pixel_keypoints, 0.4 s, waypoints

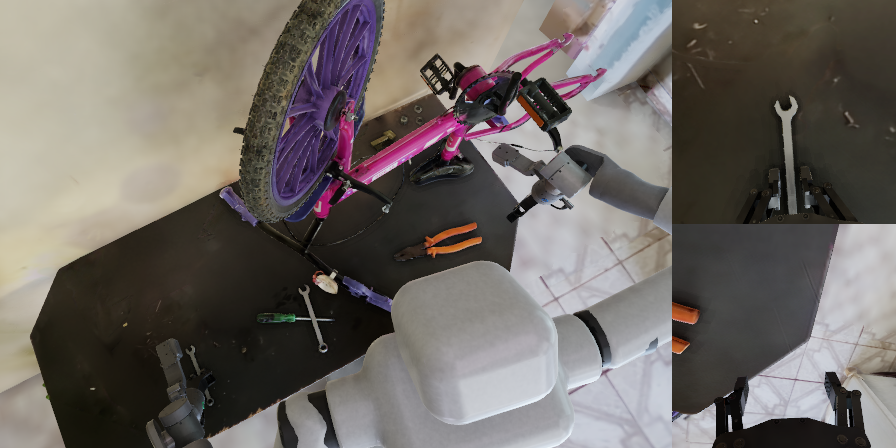R 453 -44 1196, 5 20 98, 72 -69 11, 72. L -325 360 1165, -15 -7 99, 89 -44 11, 20. Camera 1221, -3 -31 -95

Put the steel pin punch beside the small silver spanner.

R703454500671494499699452500 L351757463368718467349733466
